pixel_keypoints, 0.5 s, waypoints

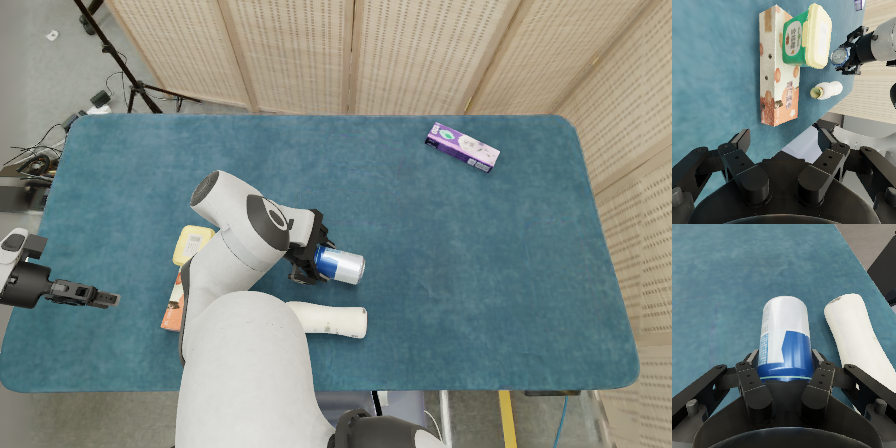R -21 84 796, 56 43 71, -21 90 -38, 61. L -435 150 697, 75 34 56, 65 -22 -73, 85. Camera 839, 1 -36 -93

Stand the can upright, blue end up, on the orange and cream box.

R446508337469538374468566382 L201593500282613497271618503
